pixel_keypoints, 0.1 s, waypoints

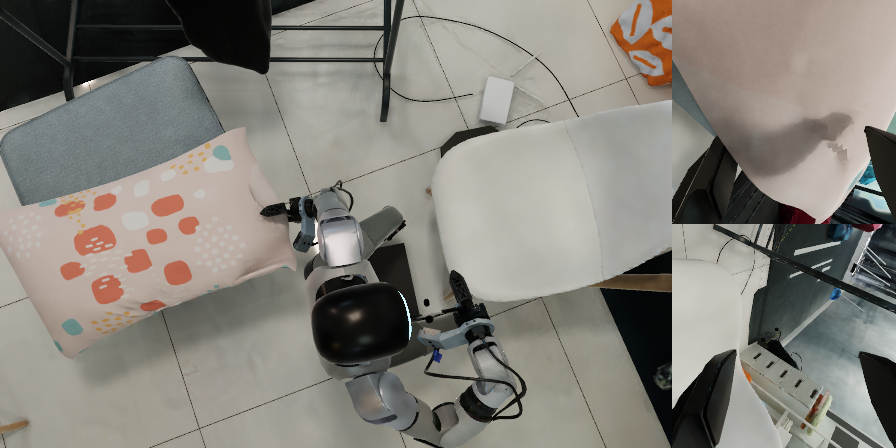R 242 122 1093, -18 -72 67, -35 -59 -73, 78. L -164 -22 1440, -89 16 42, -44 -15 -89, 77. Camera 1878, 0 -16 -99

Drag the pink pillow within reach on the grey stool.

R643670500626612500617573501 L477476500426483497448492502
